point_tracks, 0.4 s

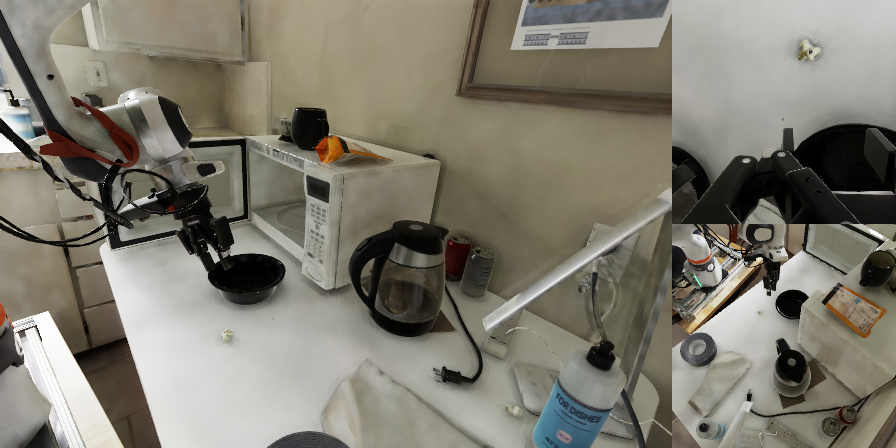R -239 84 674, 33 91 25, -82 15 56, 56. Camera 483, 7 -92 -39
0: (193.2, 211.3, 0.644)
1: (230.9, 263.7, 0.653)
2: (207.8, 266.6, 0.695)

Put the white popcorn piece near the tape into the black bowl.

0: (214.8, 219.3, 0.608)
1: (234.7, 283.9, 0.616)
2: (216.1, 273.3, 0.668)
